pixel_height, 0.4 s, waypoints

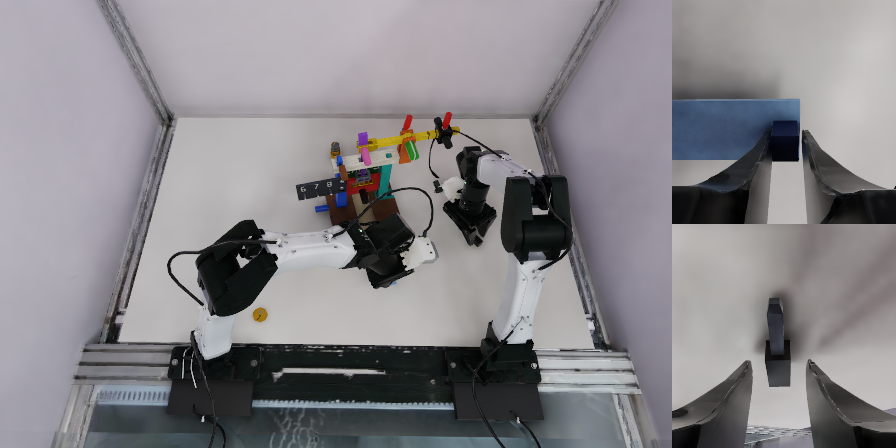R 349 970 512, 7 99 -9, 82 -1 57, 38. L 113 932 377, 49 87 8, 22 -3 -98, 18. Camera 990, -1 87 49, 100 1 0

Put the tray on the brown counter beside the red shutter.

L386277052500500500482
